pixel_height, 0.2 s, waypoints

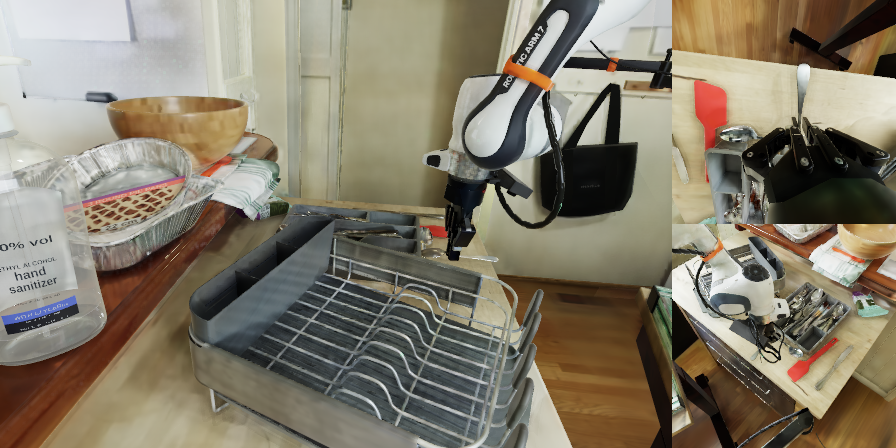R 256 412 759, -1 100 -1, 0 -1 -100, 12. Camera 451, 1 43 90, 100 -3 0

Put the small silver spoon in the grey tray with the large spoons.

R467224106500500499488
